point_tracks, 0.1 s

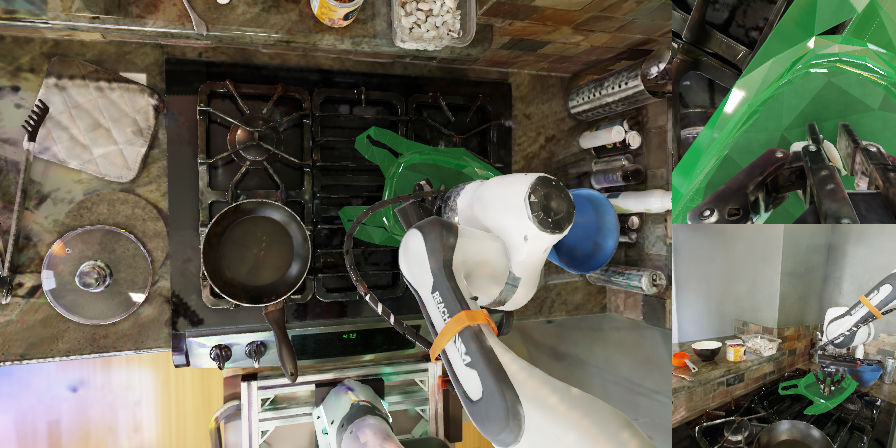R 172 -23 737, -21 0 98, -48 -87 -10, 20. Camera 770, 21 1 -98
0: (448.1, 211.2, 0.619)
1: (422.8, 221.5, 0.739)
2: (414.0, 204.9, 0.734)

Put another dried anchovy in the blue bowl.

0: (445.2, 213.8, 0.624)
1: (420.3, 223.2, 0.743)
2: (411.5, 206.5, 0.739)
